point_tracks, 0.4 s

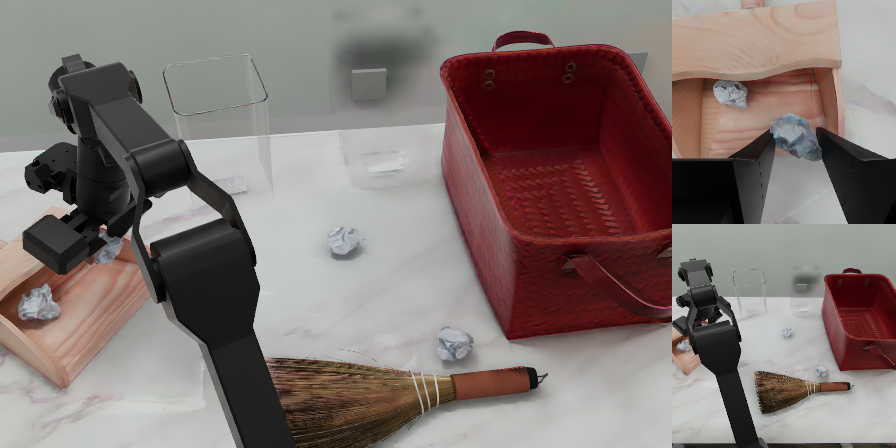R -279 28 992, -24 63 73, 52 -55 65, 33. Camera 762, 0 -74 -67
0: (105.1, 179.3, 0.904)
1: (84.9, 260.6, 0.974)
2: (116.4, 234.9, 1.009)

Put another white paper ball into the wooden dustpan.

0: (86.6, 183.9, 0.899)
1: (68.6, 264.0, 0.971)
2: (95.9, 240.3, 1.003)
